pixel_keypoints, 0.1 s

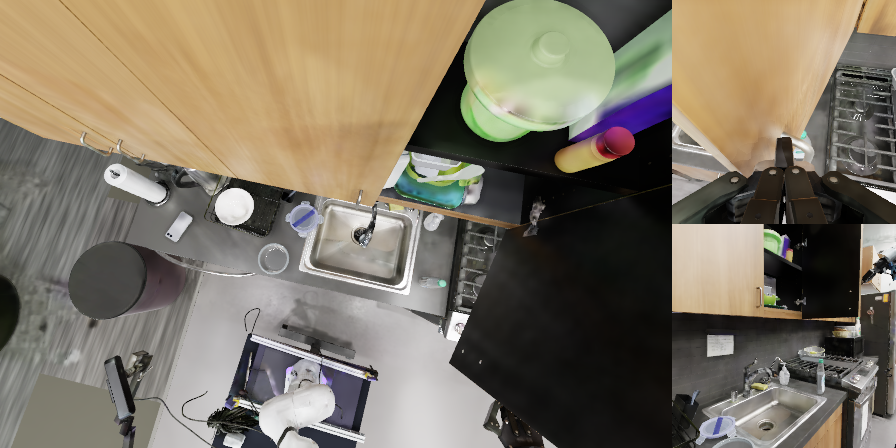R 375 373 633, 1 -64 77, 100 3 1, 0. Camera 1379, 0 -18 -98

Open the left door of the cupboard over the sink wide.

R674827501646730502654731501
